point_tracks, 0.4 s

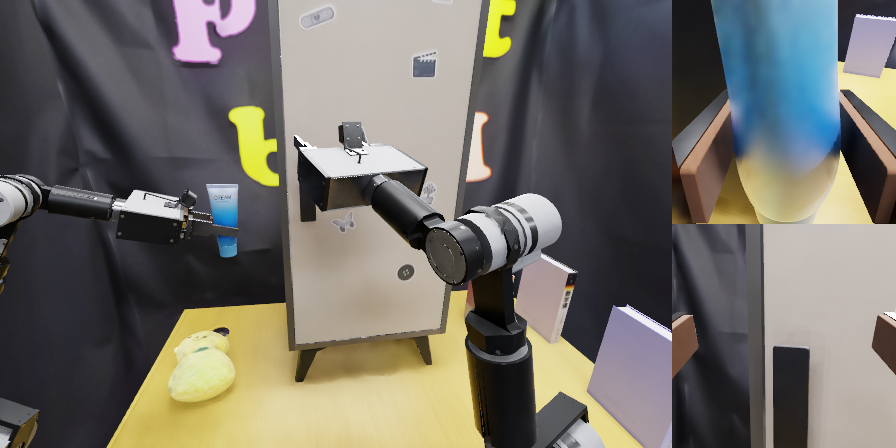R -20 -129 501, -43 -53 73, 90 -15 42, 74. L -198 7 595, 87 17 46, 40 30 -87, 36. Base. Camera 655, 0 -94 -33
0: (360.2, 173.8, 0.414)
1: (294.7, 143.1, 0.482)
2: (349.6, 140.7, 0.521)
10: (156.4, 216.2, 0.539)
11: (231.0, 232.9, 0.570)
12: (227.8, 223.5, 0.619)
base: (0.000, 0.000, 0.000)

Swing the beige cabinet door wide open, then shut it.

0: (353.8, 208.2, 0.451)
1: (295.2, 173.5, 0.519)
2: (346.7, 170.1, 0.558)
10: (156.4, 216.1, 0.539)
11: (230.7, 231.9, 0.575)
12: (228.0, 224.3, 0.614)
